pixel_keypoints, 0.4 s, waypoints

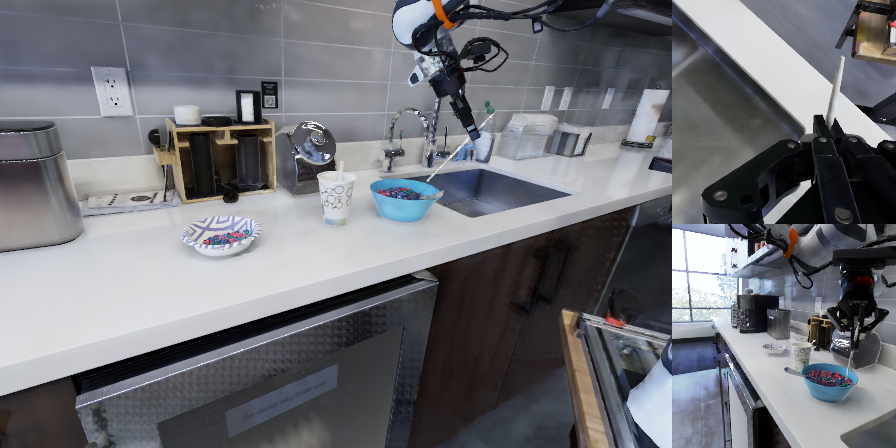R 329 -213 813, 51 84 20, -27 38 -88, 5. Camera 325, 4 -91 -40

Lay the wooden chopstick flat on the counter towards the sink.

R590277555596352563595353573
